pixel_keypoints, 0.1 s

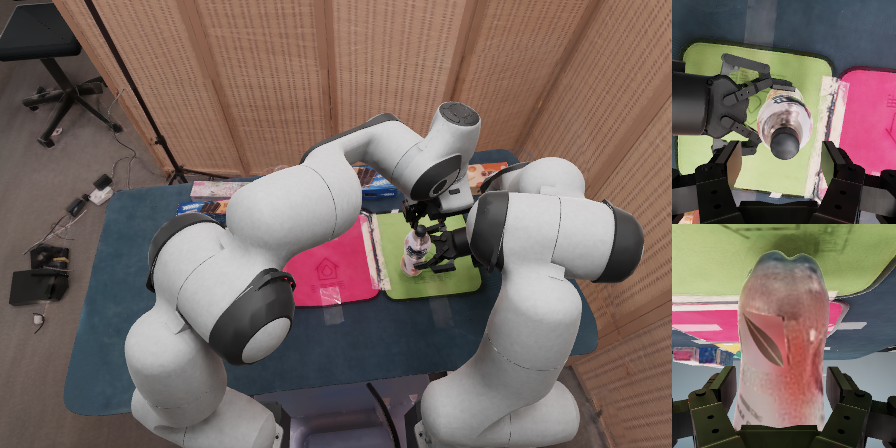R 220 81 1122, -89 27 35, 5 85 -53, 62. L 215 -8 965, 2 54 84, -97 20 -10, 56. Camera 1101, -2 -52 -85

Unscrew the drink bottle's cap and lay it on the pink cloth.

R625526507580532497583553516 L602446510577496510609485511
